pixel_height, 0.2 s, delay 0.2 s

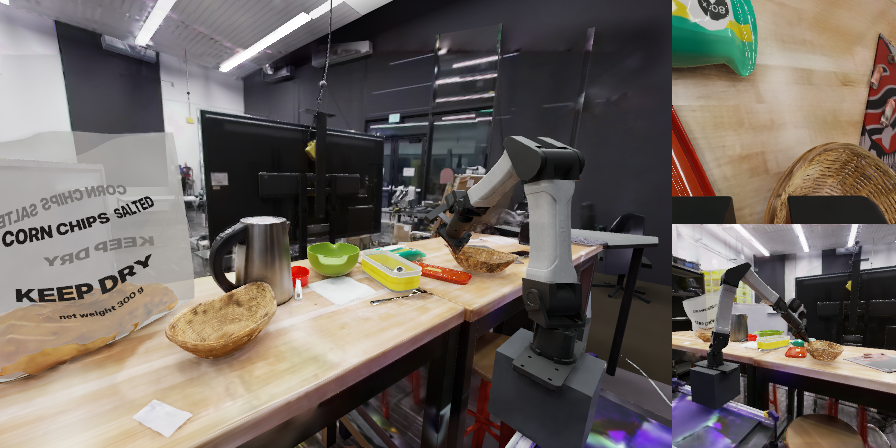R 448 249 910, 11 67 74, 80 -50 33, 3. Camera 327, 0 17 99, 100 -3 0

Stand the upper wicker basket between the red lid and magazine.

R456254070500499500497
